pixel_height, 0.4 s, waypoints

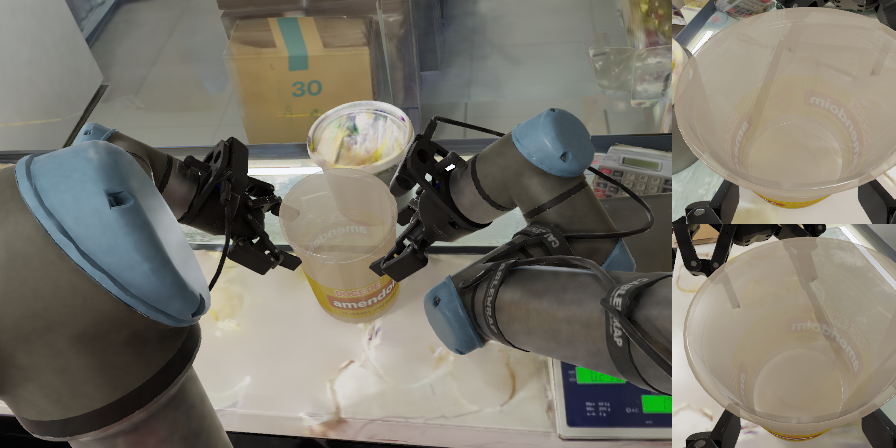R -47 705 614, -66 71 27, 38 0 93, 88. L -173 708 644, 70 71 6, 7 1 -100, 88. Camera 841, -12 72 68, 99 16 0

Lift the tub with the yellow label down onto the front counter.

R387249130500499500500 L298244125500500500499
